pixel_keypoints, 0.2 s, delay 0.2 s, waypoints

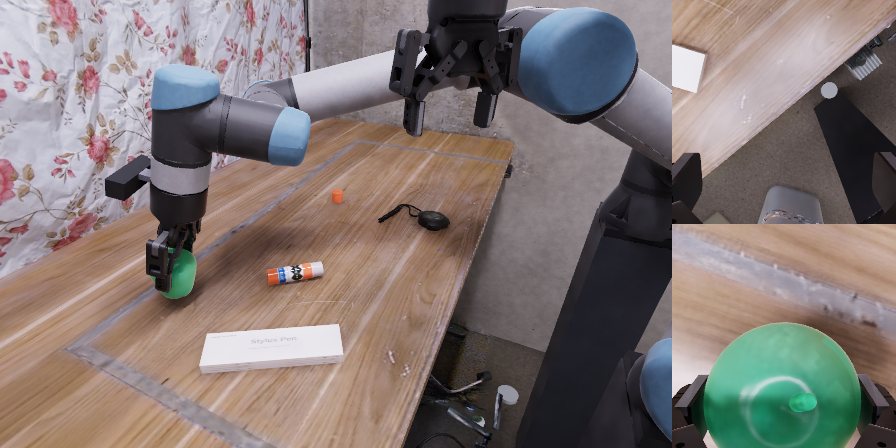R -252 70 628, -25 83 50, 9 -50 86, 67. L 127 -111 452, 0 87 49, 92 -19 34, 85. Camera 436, 0 -87 -49

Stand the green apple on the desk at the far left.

R347487517336596545348568488 L630171500
